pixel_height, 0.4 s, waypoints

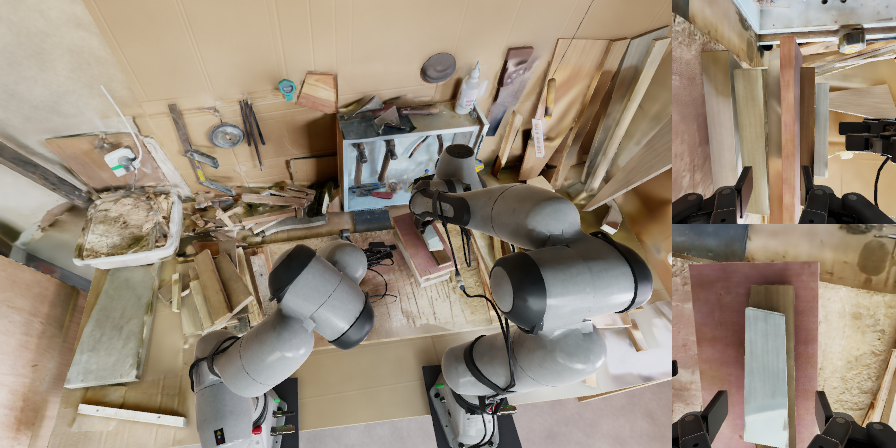R 294 1000 642, 1 100 -1, 96 -1 28, 75. L 161 1072 598, 95 15 29, 15 -99 4, 44. Camera 1174, -2 83 55, 100 2 0

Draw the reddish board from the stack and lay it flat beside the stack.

R432226180501499501499 L392249113499498497500
